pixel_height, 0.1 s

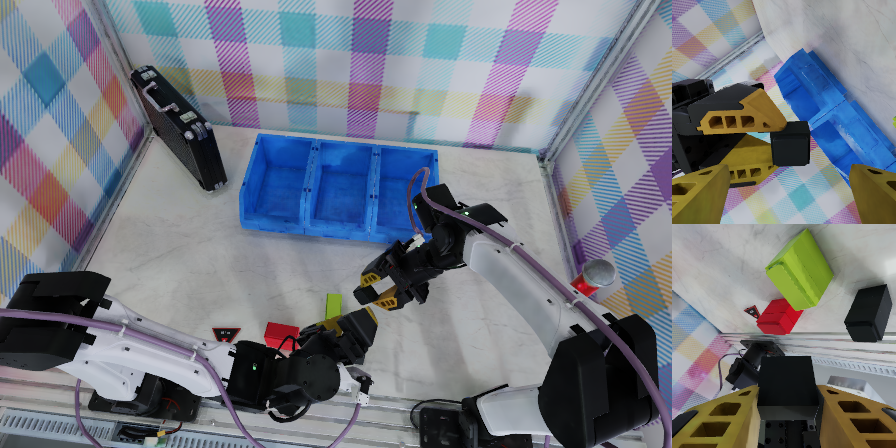R 79 662 311, -69 71 -12, 61 49 -63, 31. L 45 662 262, 58 28 76, -57 81 13, 72. Camera 833, 2 82 57, 100 -2 0

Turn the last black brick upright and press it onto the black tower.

R372291171500500500493 L351314170501498498499
